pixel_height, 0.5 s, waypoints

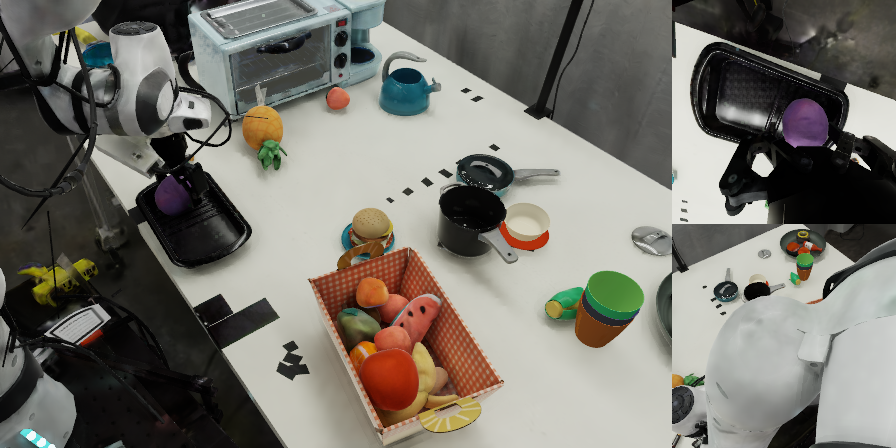R -303 738 800, 0 100 0, -81 0 59, 87. Camera 770, 0 71 70, 100 0 0

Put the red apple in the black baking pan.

R175176088500500500499
